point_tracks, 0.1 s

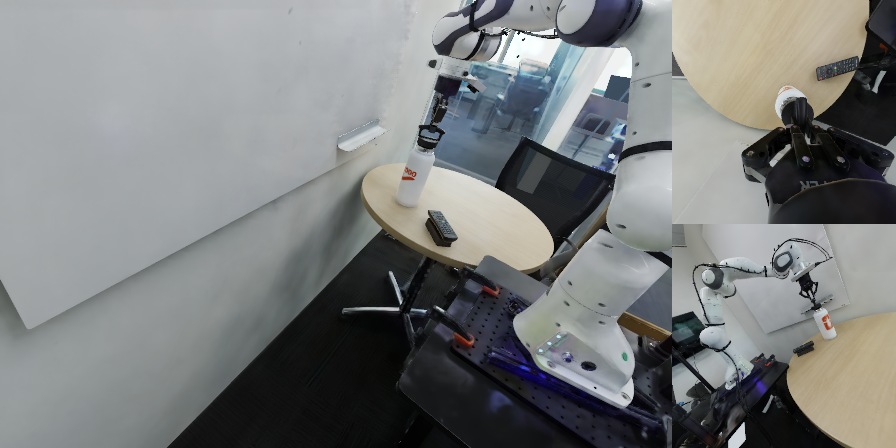R 326 -324 1105, -18 82 54, -17 52 -84, 17. Camera 581, 19 -81 -55
0: (445.6, 91.4, 1.040)
1: (432.1, 126.8, 1.121)
2: (433.0, 129.8, 1.089)

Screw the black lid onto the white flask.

0: (443.1, 95.8, 1.050)
1: (430.0, 131.1, 1.125)
2: (430.4, 132.8, 1.108)
